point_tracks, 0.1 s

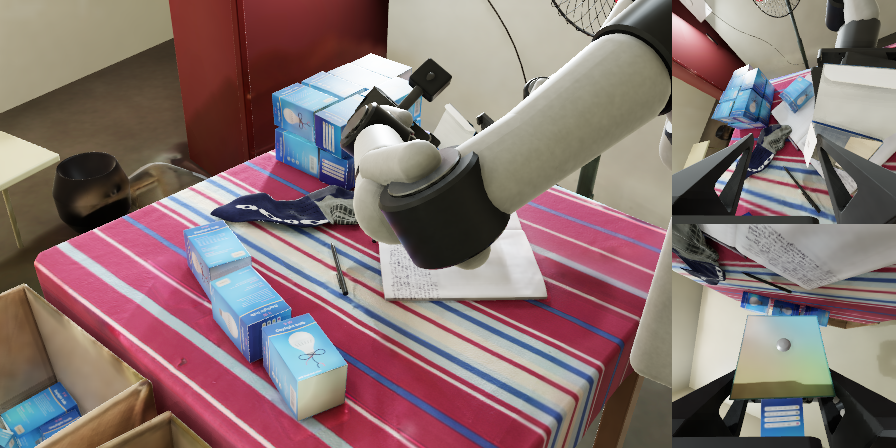R 185 -74 1164, -83 54 -14, 52 65 -55, 66. L 97 -129 1118, 30 -4 95, 72 67 -20, 74. Camera 755, 0 -83 -56
0: (520.5, 133.4, 1.181)
1: (440.8, 158.0, 1.187)
2: (475.6, 193.1, 1.140)
10: (382.2, 129.3, 1.004)
11: (426.3, 156.5, 1.109)
12: (378.6, 114.8, 1.127)

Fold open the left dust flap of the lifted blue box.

0: (520.8, 134.3, 1.181)
1: (442.2, 160.2, 1.186)
2: (475.8, 193.1, 1.141)
10: (376.2, 120.7, 1.004)
11: (420.6, 148.3, 1.110)
12: (373.0, 106.9, 1.128)
